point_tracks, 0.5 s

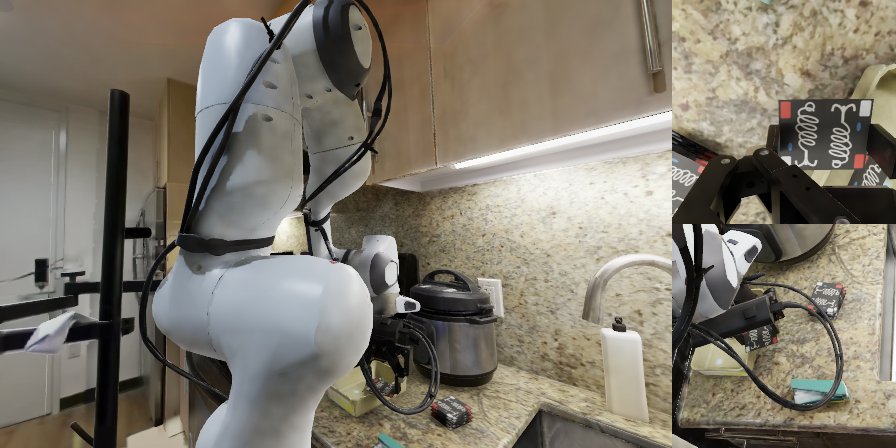R 108 373 623, 2 100 -7, -84 6 54, 64. Camera 404, -4 -100 6
0: (381.2, 332.2, 0.632)
1: (400.5, 390.7, 0.600)
2: (366.6, 381.0, 0.645)

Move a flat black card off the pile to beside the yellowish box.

0: (368.7, 334.3, 0.629)
1: (384.2, 393.8, 0.594)
2: (359.0, 382.0, 0.648)
